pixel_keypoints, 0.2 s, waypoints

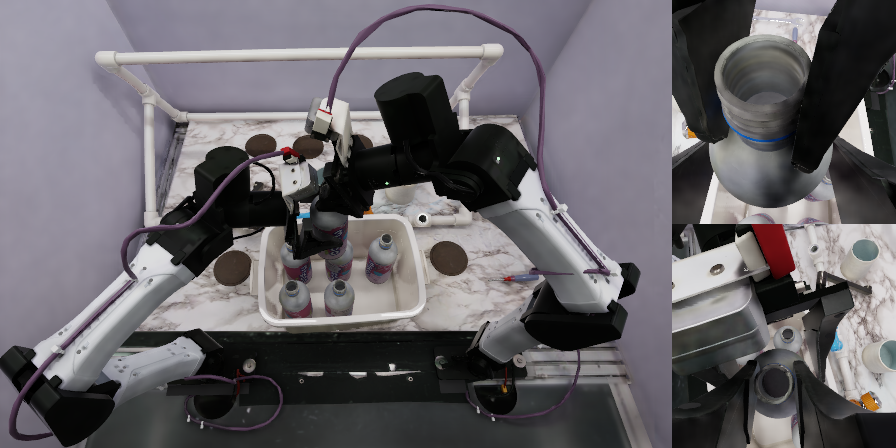R -21 -46 543, -87 10 48, 17 -86 49, 26. L -5 -10 608, 97 -3 25, 15 86 -49, 85. Camera 855, 0 -49 -87

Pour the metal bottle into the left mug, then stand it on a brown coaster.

R560437500484471503489441497 L427494500502528503493456497
